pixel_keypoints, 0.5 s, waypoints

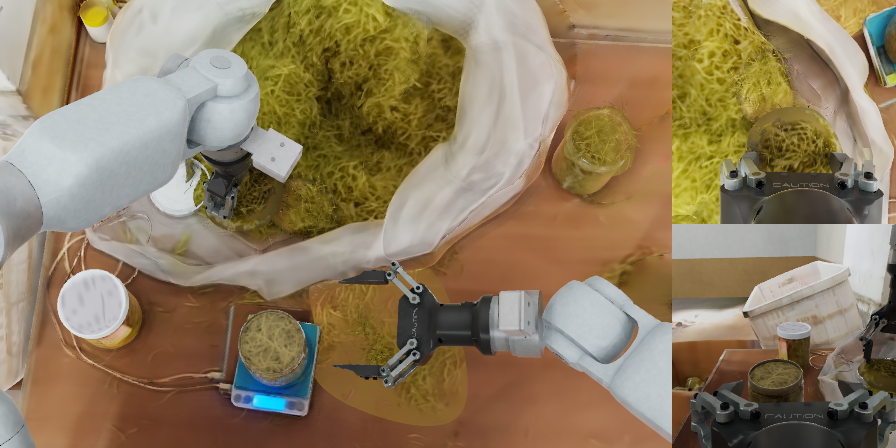R 0 119 1092, -95 2 32, 8 -95 30, 101. L -125 -43 1226, 0 29 96, -48 84 -26, 73. Camera 1250, 0 -29 -96

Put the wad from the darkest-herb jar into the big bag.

R612623475504696469514539470 L401419530394505528425424527
